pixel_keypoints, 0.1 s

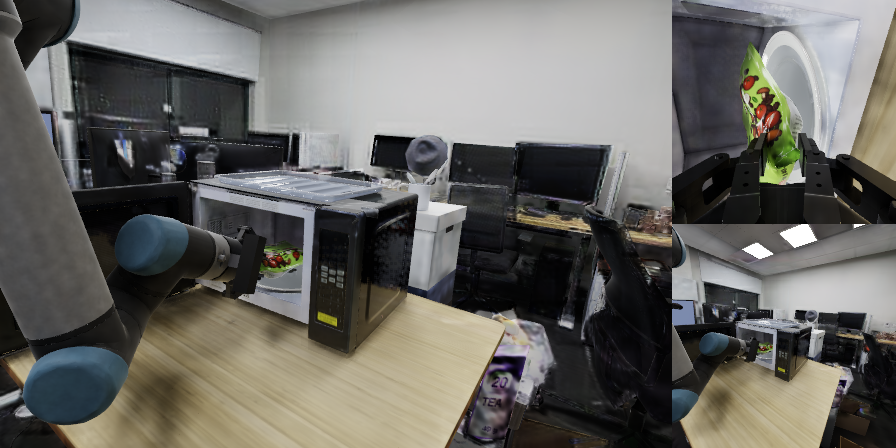R -156 83 725, 28 21 94, -19 97 -16, 26. Camera 375, 6 -97 -24

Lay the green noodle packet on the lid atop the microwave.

R386551494422554492419570497
